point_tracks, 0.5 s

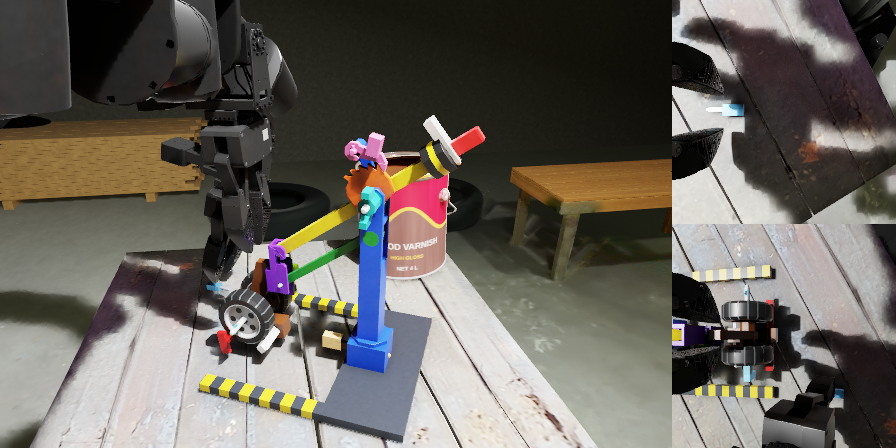R -114 23 676, 6 91 41, 32 -41 86, 23. L -199 83 858, -25 85 47, 34 -38 86, 33. Camera 467, 0 -91 -41
0: (240.1, 155.6, 0.627)
1: (245.0, 247.9, 0.657)
2: (259.8, 234.0, 0.694)
10: (231.5, 212.5, 0.802)
11: (229.1, 265.4, 0.880)
12: (212.7, 279.5, 0.835)

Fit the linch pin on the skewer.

0: (240.1, 155.5, 0.627)
1: (244.9, 248.0, 0.657)
2: (260.0, 233.9, 0.695)
10: (230.3, 217.8, 0.805)
11: (227.6, 270.4, 0.883)
12: (211.5, 284.3, 0.838)
